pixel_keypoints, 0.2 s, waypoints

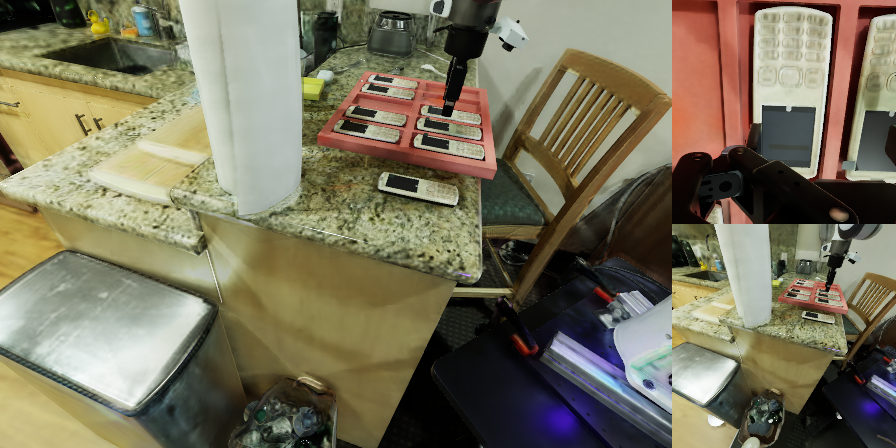R 249 -259 748, -6 74 67, -28 63 -72, 88. Camera 335, 6 -75 -66

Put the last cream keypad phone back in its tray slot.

R627250372609332388607362383
